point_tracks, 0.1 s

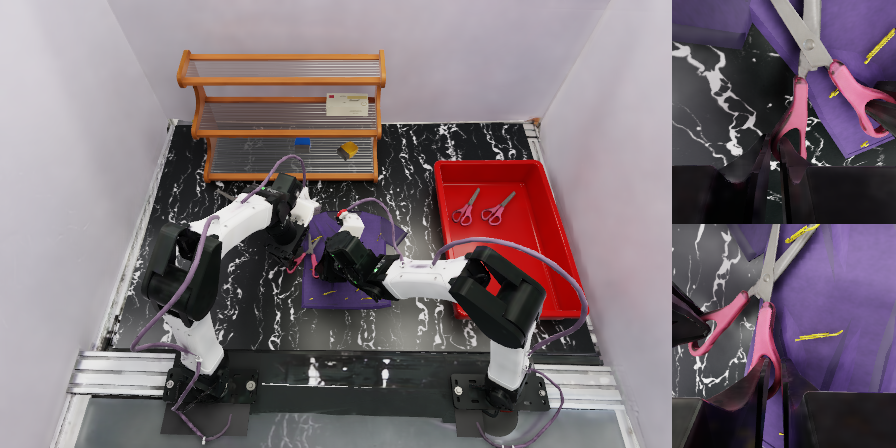R -35 103 997, -49 -18 85, 86 6 51, 9. L -115 91 1002, 21 44 87, 86 34 -39, 7. Camera 947, -1 -51 -86
0: (347.1, 280.6, 0.895)
1: (316.5, 266.2, 0.989)
2: (327.0, 266.3, 1.004)
10: (272.3, 241.2, 0.897)
11: (293.9, 263.1, 0.996)
12: (284.9, 259.0, 1.007)

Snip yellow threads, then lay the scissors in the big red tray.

0: (345.2, 278.7, 0.893)
1: (317.7, 263.7, 0.992)
2: (324.9, 263.9, 1.002)
10: (271.4, 242.1, 0.893)
11: (292.8, 261.8, 0.996)
12: (286.1, 258.7, 1.003)
